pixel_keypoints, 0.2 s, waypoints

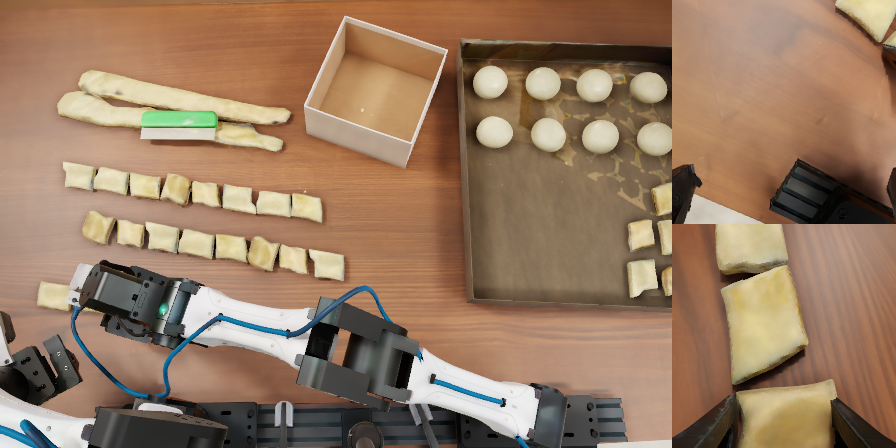R -340 123 908, -60 6 80, 28 -92 28, 44. L -402 211 766, -8 13 99, 86 -50 13, 94. Camera 919, -1 -29 -96

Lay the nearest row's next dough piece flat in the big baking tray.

R308616456274637460289583459 L159755500243700500165767500
